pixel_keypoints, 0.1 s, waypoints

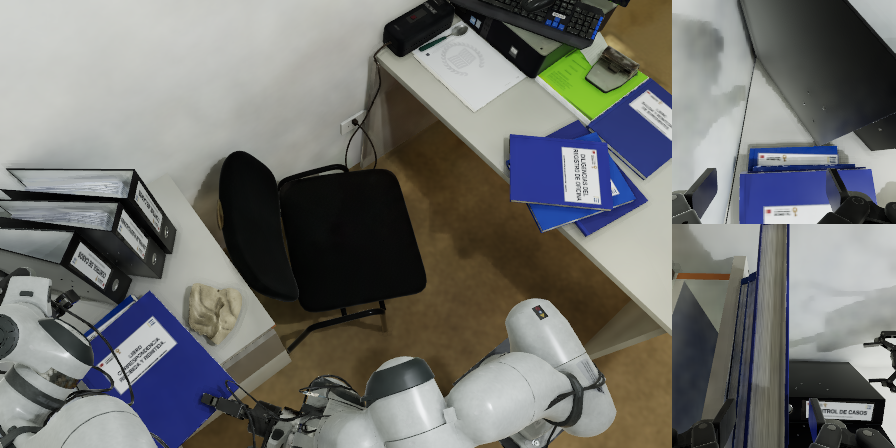R -303 415 1265, -95 -30 12, 0 -38 -93, 64. L -599 195 1116, -28 8 96, 74 -62 27, 89. Camera 1358, 0 -39 -92

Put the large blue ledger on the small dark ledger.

R421787498376762484371760513 L200648500240612501191667499
